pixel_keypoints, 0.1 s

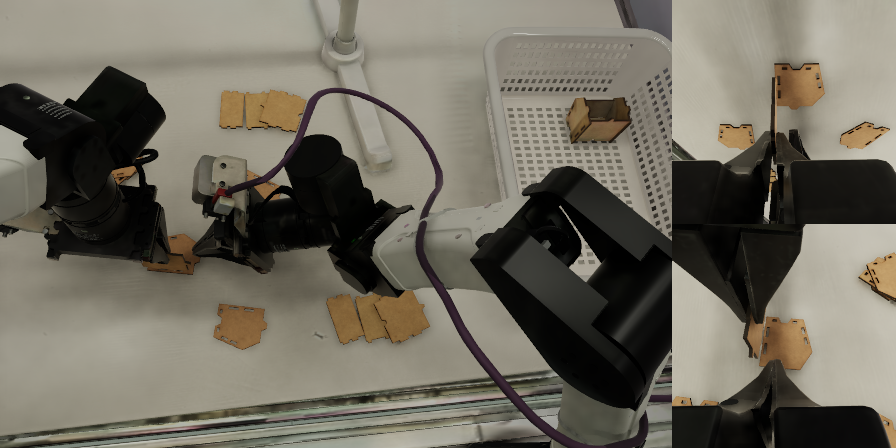R -158 29 699, -97 13 20, -4 -93 38, 0. L -202 33 667, -10 38 92, 7 -92 39, 3. Camera 719, 9 -37 -93

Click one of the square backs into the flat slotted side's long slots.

R454513510357541507358517507 L298475498322529497319552500
